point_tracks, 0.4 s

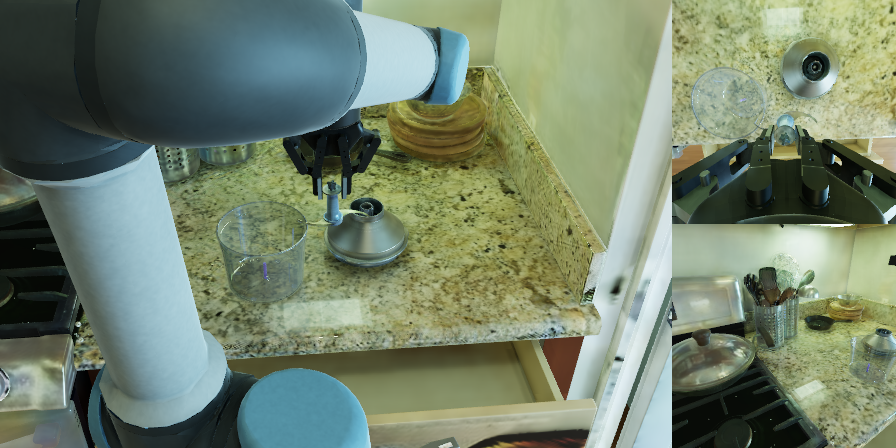R -6 -55 1026, 0 80 60, 100 -3 4, 25. Camera 763, 0 -80 -60
0: (331.5, 108.0, 0.954)
1: (315.6, 185.4, 1.025)
2: (348.1, 184.4, 1.027)

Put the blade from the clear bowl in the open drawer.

0: (452.4, 174.2, 0.917)
1: (436.5, 249.4, 0.988)
2: (451.3, 248.9, 0.989)
